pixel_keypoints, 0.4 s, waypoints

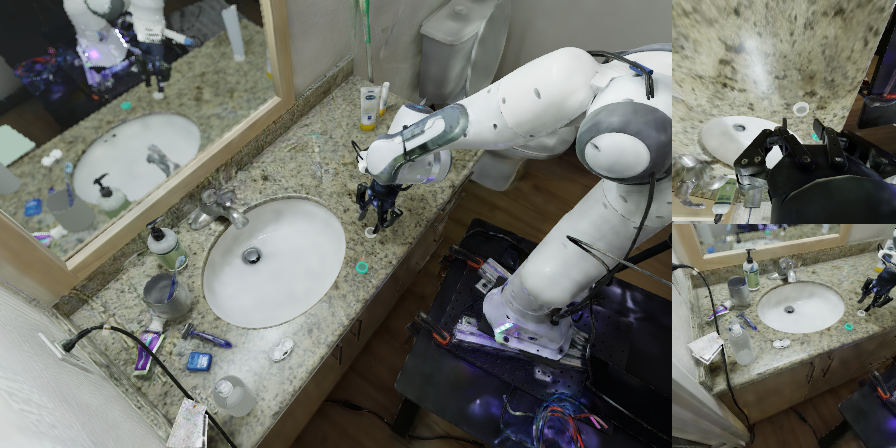R 90 -1 1103, -26 72 65, 68 61 -40, 52. Camera 974, 0 -53 -85

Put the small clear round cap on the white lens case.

R539463477525489501546516499
